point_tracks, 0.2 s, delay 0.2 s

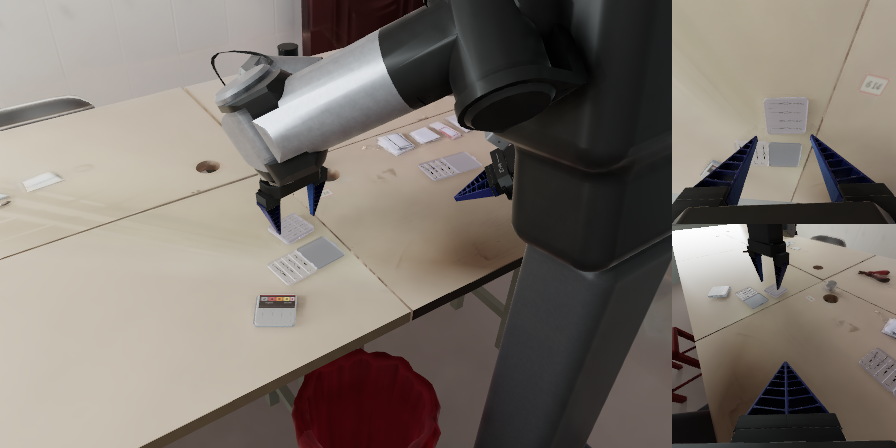R 231 -52 1121, -84 39 37, 5 -62 78, 0. L -77 -8 1118, -1 79 62, 72 -42 55, 81. Camera 727, 1 -78 -62
0: (520.4, 169.3, 1.078)
1: (459.7, 199.5, 1.114)
2: (458.6, 193.3, 1.129)
10: (292.5, 165.1, 1.044)
11: (315.1, 208.5, 1.146)
12: (274.0, 231.1, 1.090)

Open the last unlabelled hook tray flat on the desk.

0: (520.5, 169.4, 1.078)
1: (459.9, 199.6, 1.114)
2: (458.7, 193.4, 1.129)
10: (294.1, 170.7, 1.053)
11: (316.6, 213.1, 1.154)
12: (275.4, 236.0, 1.099)
